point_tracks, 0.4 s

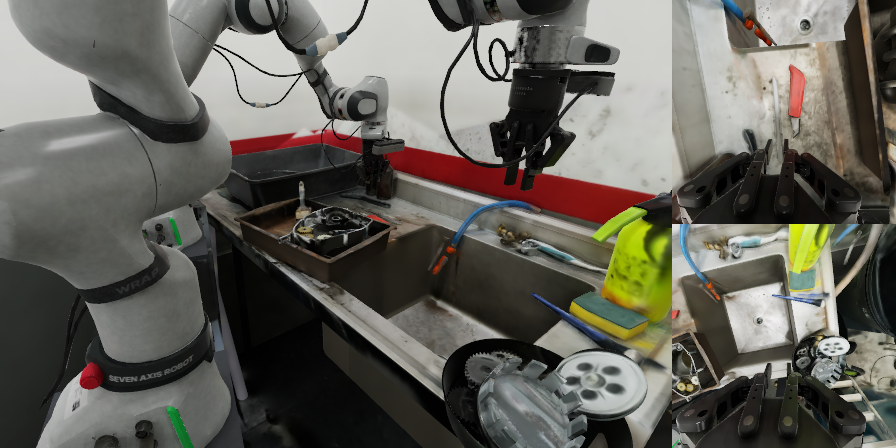R 303 -72 621, 0 92 40, 46 36 -82, 28. L 125 -130 1296, 1 92 39, -83 22 -51, 23. Camera 503, 0 -92 -40
0: (534.2, 104.8, 0.573)
1: (506.7, 176.7, 0.641)
2: (531.7, 184.3, 0.601)
10: (373.2, 152.0, 1.249)
11: (367.3, 187.6, 1.285)
12: (377.0, 185.4, 1.307)

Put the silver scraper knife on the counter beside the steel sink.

0: (534.3, 104.9, 0.573)
1: (506.8, 176.7, 0.641)
2: (531.7, 184.3, 0.601)
10: (377.6, 165.1, 1.279)
11: (370.1, 199.9, 1.313)
12: (382.4, 196.4, 1.344)
